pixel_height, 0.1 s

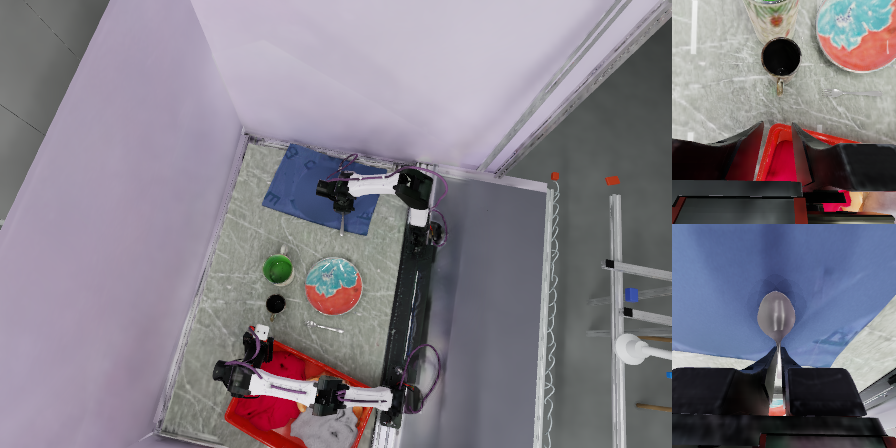R 27 1426 468, 2 99 17, 100 -1 -8, 7. L -240 1338 -5, 15 62 77, 98 1 -20, 44. Camera 1460, 0 96 28, 100 0 0

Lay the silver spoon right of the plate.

R343209062501501502493 L264337122500500500501
